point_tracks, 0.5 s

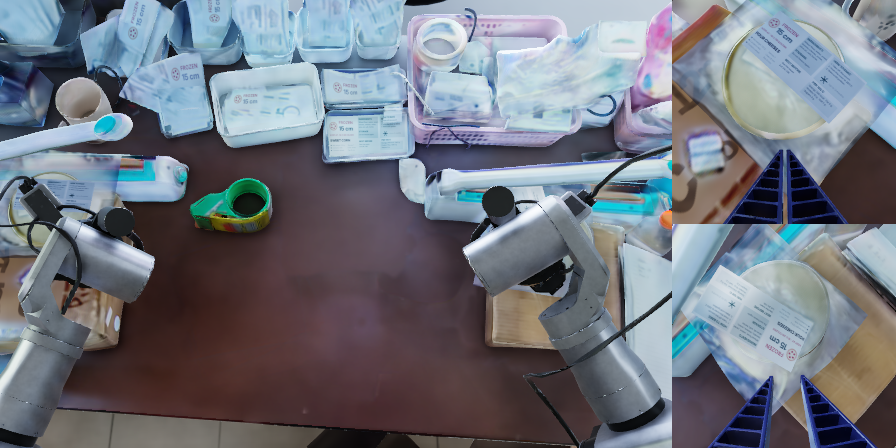R 298 60 937, 35 7 94, 65 70 -30, 29. L -419 30 983, -47 -8 88, 71 -63 32, 6. Camera 1028, 0 -35 -94
0: (523.0, 261.2, 0.825)
1: (515.6, 251.1, 0.944)
2: (539.2, 273.6, 0.930)
10: (87.5, 251.7, 0.877)
11: (85.8, 237.5, 0.987)
12: (72.5, 247.5, 0.978)

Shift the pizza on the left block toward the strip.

0: (518.2, 261.2, 0.824)
1: (510.9, 250.2, 0.944)
2: (534.6, 273.4, 0.930)
10: (87.4, 251.8, 0.877)
11: (84.4, 238.7, 0.986)
12: (74.0, 246.5, 0.979)
